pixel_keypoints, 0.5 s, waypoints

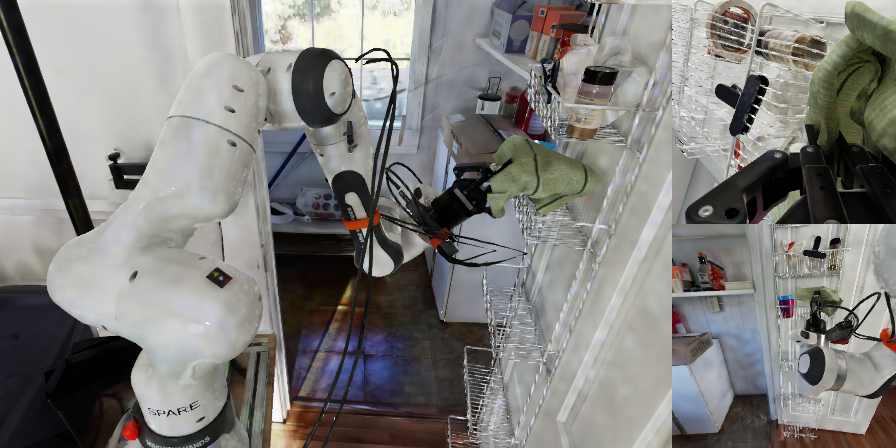R 325 -105 781, 61 -52 -60, 66 75 2, 13. Camera 669, 1 -84 -54

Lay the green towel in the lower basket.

R623477517670419520676431520
